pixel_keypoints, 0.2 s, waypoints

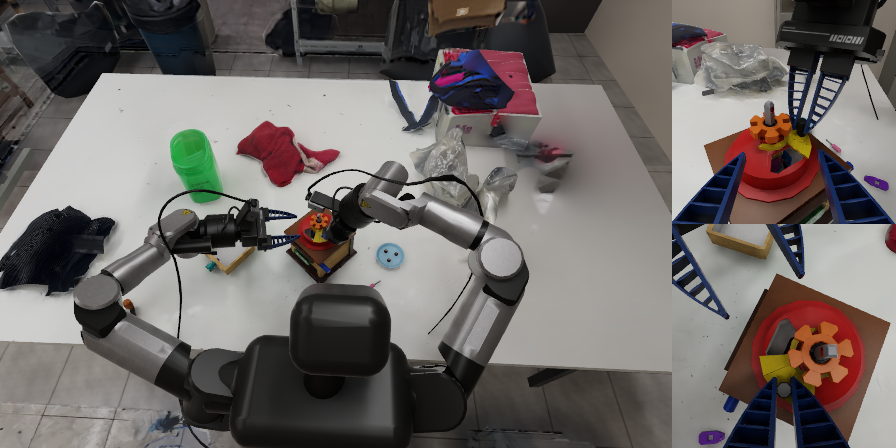R -26 28 1030, -47 33 82, 34 -79 51, 12. L -115 9 1023, 97 -5 24, 18 79 -58, 61. Camera 1051, 0 -55 -83

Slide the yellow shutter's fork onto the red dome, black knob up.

R512493500488524498494506502 L413507500460525498456486503
